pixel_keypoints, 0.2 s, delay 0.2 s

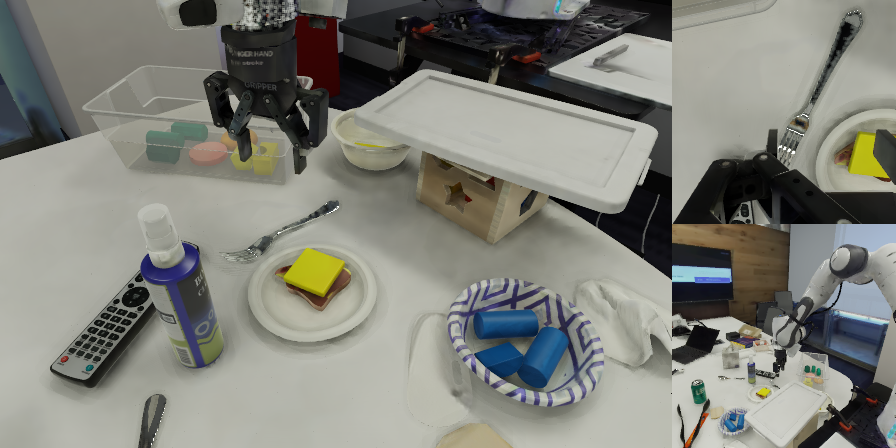R -78 -78 531, 0 75 66, 93 25 -28, 71. Camera 405, 0 -76 -65

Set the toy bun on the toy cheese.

R414198579399332567458345581
